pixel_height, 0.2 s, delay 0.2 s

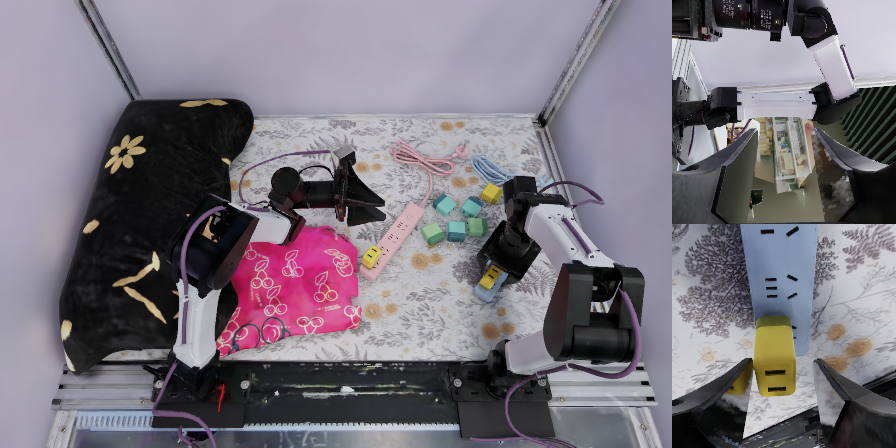R 341 893 401, 12 99 7, 77 -5 -64, 46. L 77 731 473, 99 -13 -7, -12 -99 7, 43. Camera 964, -1 86 51, 100 1 0

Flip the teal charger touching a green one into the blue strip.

R495224122518498492508 L379207234500500500501
